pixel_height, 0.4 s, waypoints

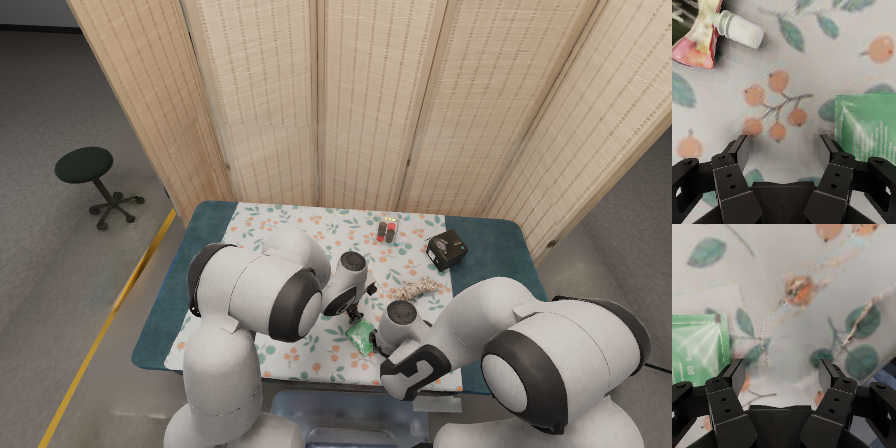R 186 1048 328, 2 100 -2, 62 -2 -78, 64. L 66 1048 480, -1 100 2, 62 2 -78, 60. Camera 1068, 2 77 64, 100 -3 0

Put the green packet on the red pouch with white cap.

R384359012500500500499 L346313014500500500499
